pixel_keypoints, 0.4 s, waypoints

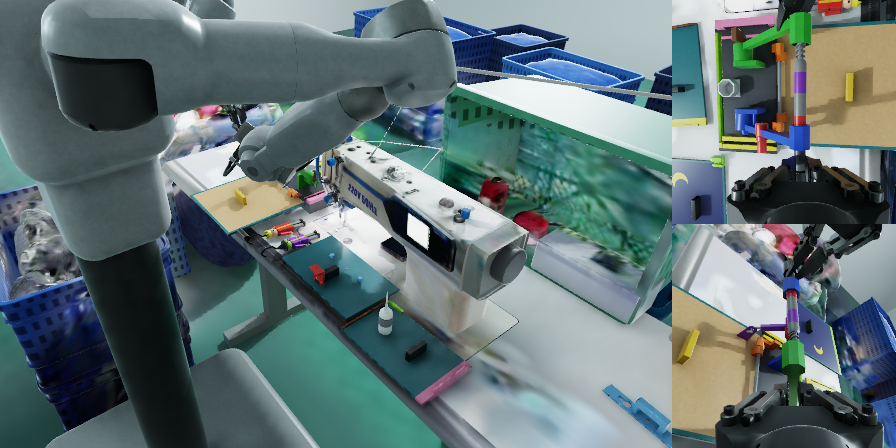R -128 -155 1194, -3 -9 100, 56 -82 -6, 12. L -238 -242 1267, 13 75 65, -79 48 -39, 12. Camera 711, 0 -82 -58

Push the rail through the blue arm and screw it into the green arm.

R441401500444410500449397500 L395292498404359500411355496
